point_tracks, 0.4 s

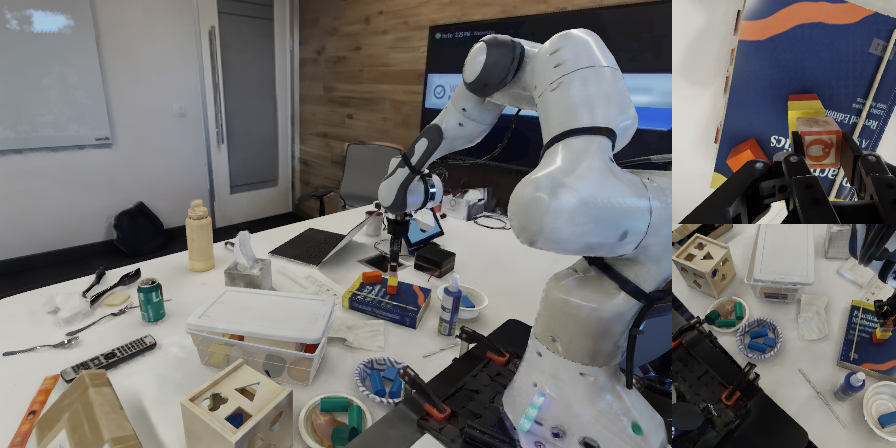R 181 130 1179, -3 93 37, -19 36 -92, 30. Camera 667, 4 -94 -35
0: (397.3, 230.1, 1.135)
1: (394.1, 261.8, 1.202)
2: (393.4, 269.1, 1.157)

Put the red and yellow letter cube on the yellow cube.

0: (396.9, 231.7, 1.139)
1: (394.3, 265.0, 1.194)
2: (394.1, 268.1, 1.175)
